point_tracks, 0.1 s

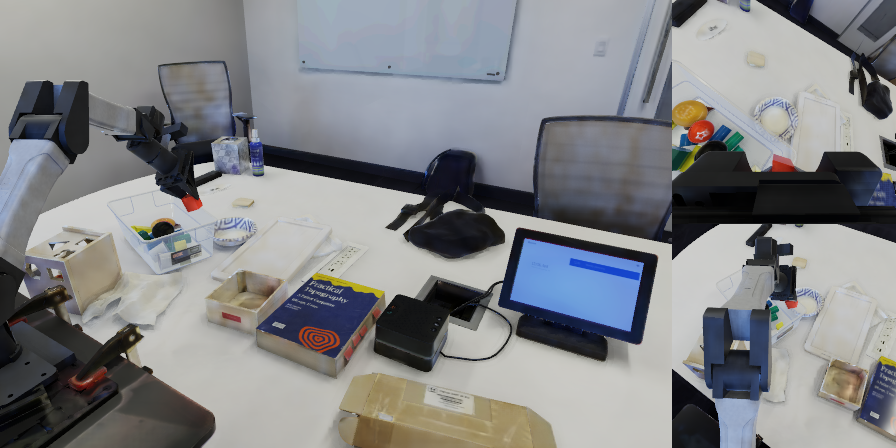R -378 -68 1114, 42 44 80, 91 -17 -38, 28. Camera 615, 0 -90 -44
0: (155.3, 173.1, 1.019)
1: (183.0, 199.5, 1.123)
2: (197.4, 195.9, 1.105)

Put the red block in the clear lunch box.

0: (147.6, 180.4, 1.050)
1: (180.3, 203.5, 1.149)
2: (185.9, 202.0, 1.141)
